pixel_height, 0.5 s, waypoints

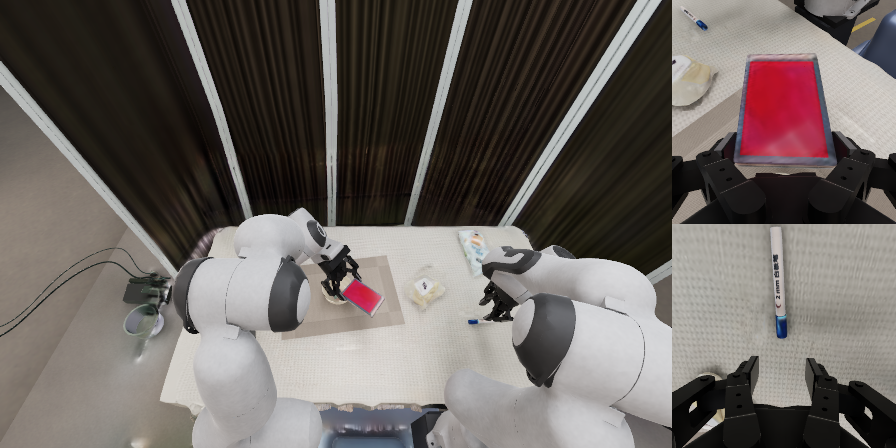R 469 946 403, -24 97 0, -2 -1 -100, 42. L 27 926 473, 55 71 -44, -62 0 -78, 80. Camera 1067, -2 77 64, 100 3 0

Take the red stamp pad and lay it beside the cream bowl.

R501312089500493500499 L335283130499532499460
